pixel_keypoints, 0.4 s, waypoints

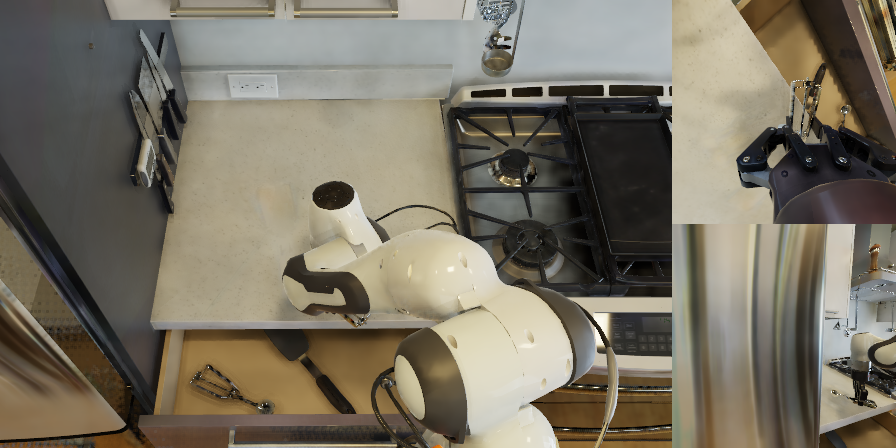R 4 154 1333, 3 59 81, -59 66 -46, 41. Camera 1245, 0 -56 -83

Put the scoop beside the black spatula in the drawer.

R446652446451685446448700458
